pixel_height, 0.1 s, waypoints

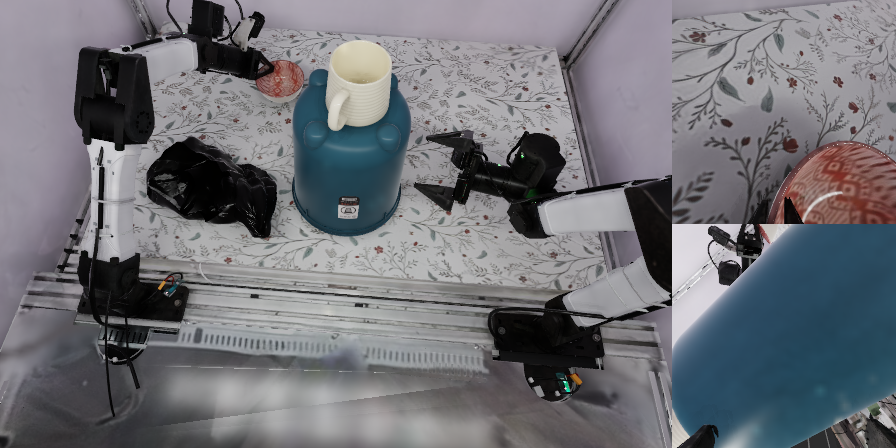R 181 616 415, -94 10 34, -12 81 -57, 94. L -158 719 764, 65 62 43, 72 -34 -60, 9. Camera 768, 1 91 42, 100 -2 0

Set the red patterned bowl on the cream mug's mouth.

R427163152500500500501 L268061065499501502491
